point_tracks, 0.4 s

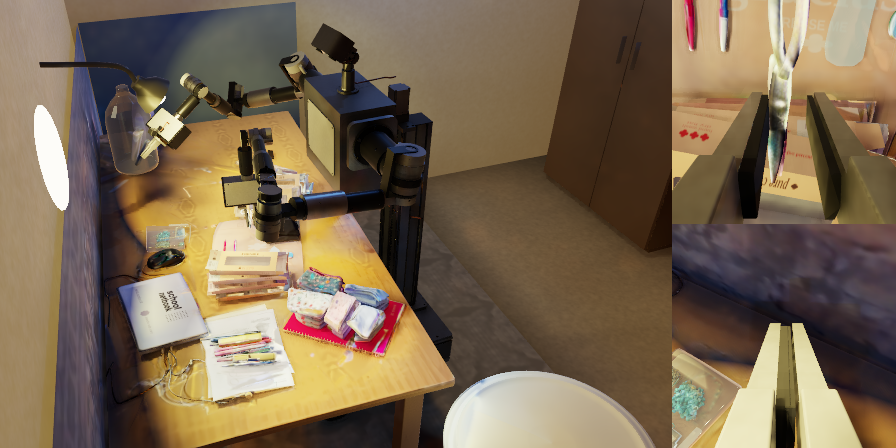R -653 -237 2168, -64 76 -10, -67 -50 54, 0. L -267 -5 1996, 0 82 57, 98 -12 18, 14. Base. Head 9 52. Camera 1300, 0 -83 -56
0: (168.4, 128.4, 2.180)
1: (146.4, 155.8, 2.162)
2: (143.4, 153.2, 2.173)
10: (248.2, 189.7, 1.928)
11: (256.5, 221.7, 1.999)
12: (245.7, 222.9, 1.993)
base: (0.000, 0.000, 0.000)
head: (0.151, 0.902)

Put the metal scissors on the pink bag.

10: (251.2, 187.3, 1.939)
11: (257.2, 219.5, 2.009)
12: (250.8, 220.0, 2.006)
base: (0.000, 0.000, -0.001)
head: (0.149, 0.901)
